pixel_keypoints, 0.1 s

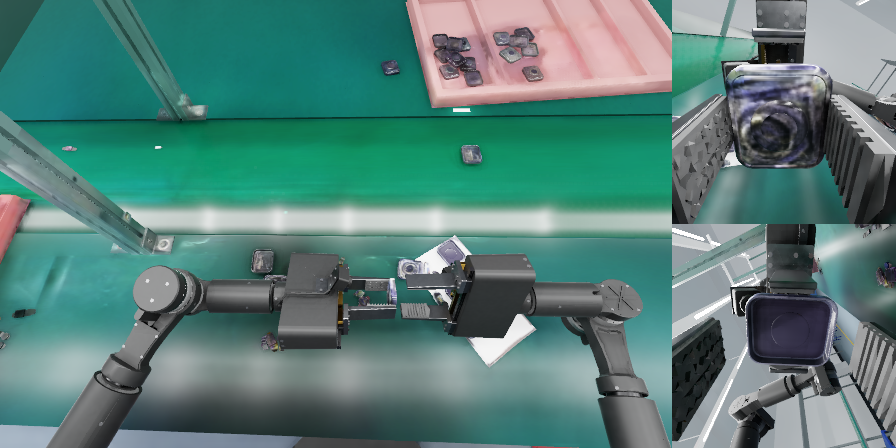R 109 105 484, -100 0 3, 2 76 65, 59. L 69 105 485, 100 1 -3, -2 64 -76, 40. Camera 636, -2 -43 -90

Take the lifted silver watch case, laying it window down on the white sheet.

R651611502570584504563633498 L465608500550630513546592489
